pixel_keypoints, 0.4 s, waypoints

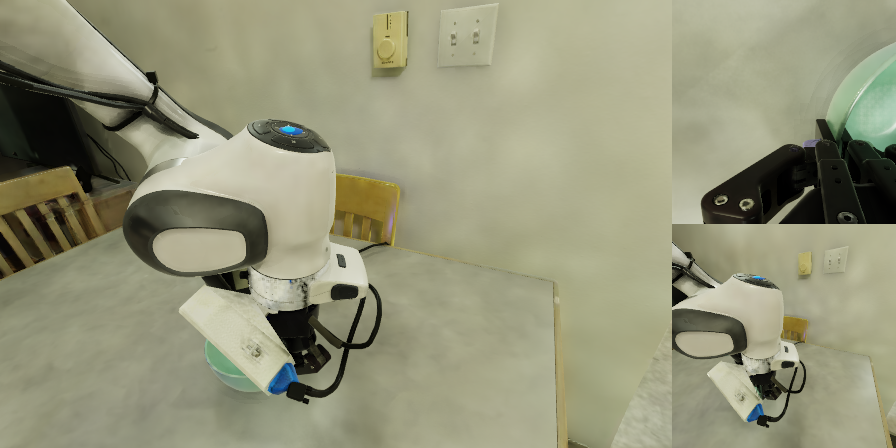R -70 204 473, -9 82 57, -77 -42 48, 7. Camera 443, -7 -89 -45

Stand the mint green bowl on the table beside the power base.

R449595459452694467442680461
